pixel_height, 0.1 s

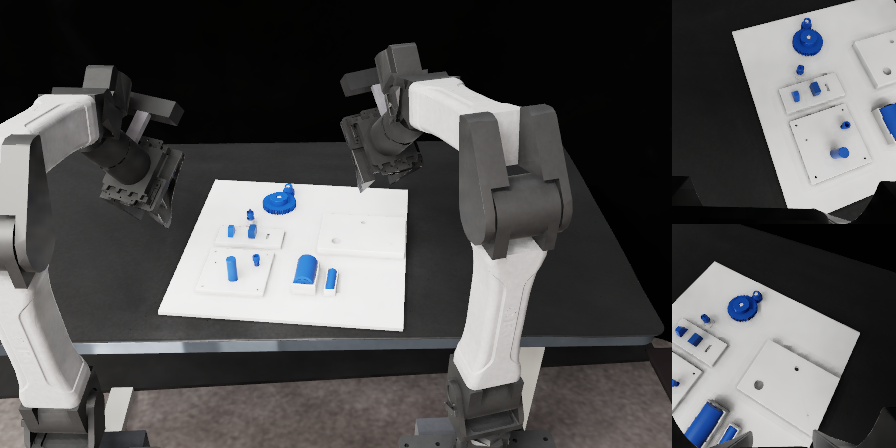R 63 610 940, -29 73 62, 90 -1 43, 51. L -280 627 872, 27 82 51, 90 -2 -44, 49. Camera 776, 0 59 81, 100 0 0

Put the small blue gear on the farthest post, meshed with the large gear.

R397193174495495498499 L149208170506497500501
